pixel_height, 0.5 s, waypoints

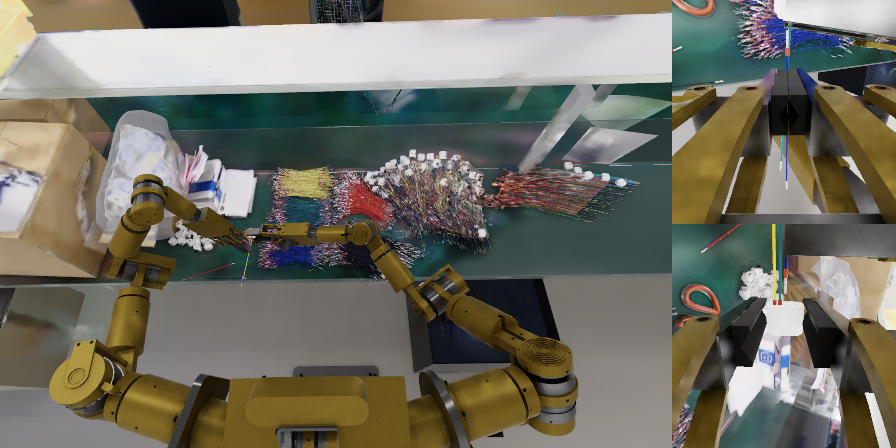R -293 1035 493, -91 37 18, -38 -93 2, 28. L -312 1026 444, 37 93 -2, 93 -37 -4, 0. Camera 1226, -2 89 46, 100 2 0

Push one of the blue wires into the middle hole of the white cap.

R253235193500500500472 L246247201500499500499
